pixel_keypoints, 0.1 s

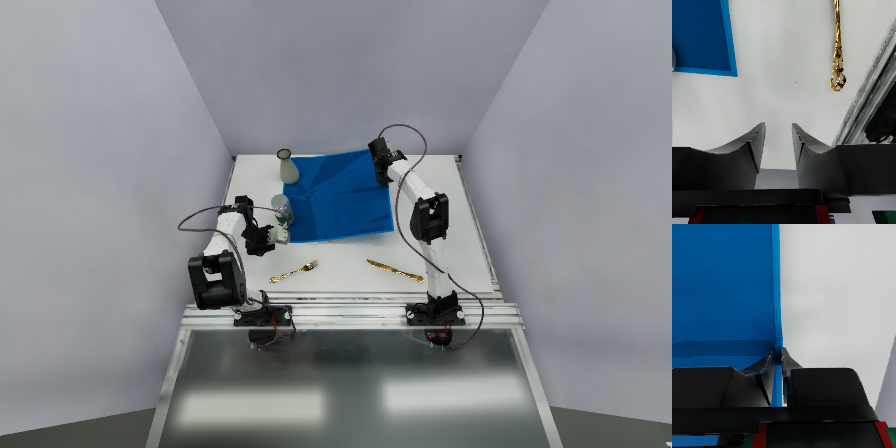R 216 -182 1103, 23 -7 97, 96 -14 -24, 8. L -279 96 971, 28 46 84, 11 85 -51, 35. Camera 972, 0 -50 -86

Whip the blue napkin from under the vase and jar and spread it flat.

R550431500550436498554435501 L408518500426550497427526503
